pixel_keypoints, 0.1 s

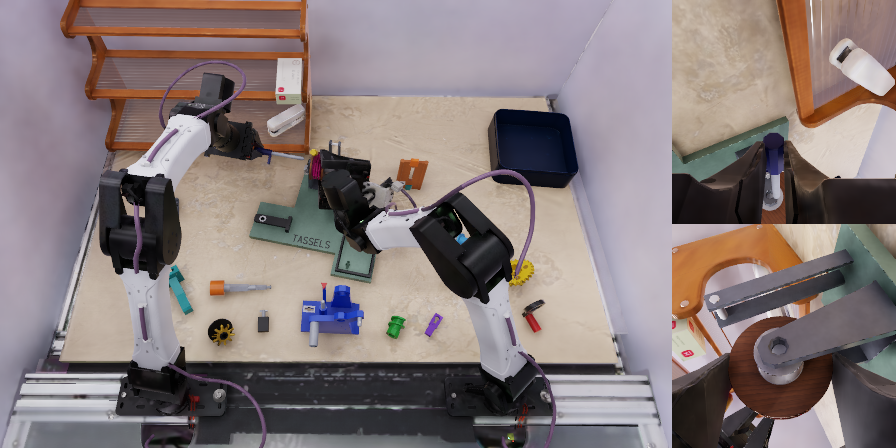R -23 -125 1075, -7 -64 77, -10 77 63, 70. L -180 -165 1077, 11 4 99, 19 -98 2, 14. Camera 966, 1 -48 -88

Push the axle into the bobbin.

R493464500491402513489430488 L407378509423391508422404508
